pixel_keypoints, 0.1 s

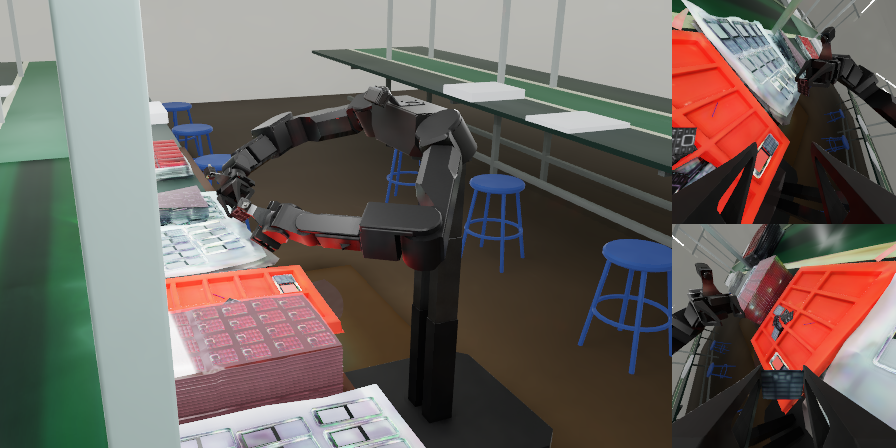R -278 -40 1920, 10 75 -66, -70 52 49, 47. L -177 12 1720, -40 10 91, 44 -85 29, 62. Base. Camera 812, 0 -94 -34

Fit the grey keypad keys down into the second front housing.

R399431504403475510390489511 L444495492437490495422534489 B500500500
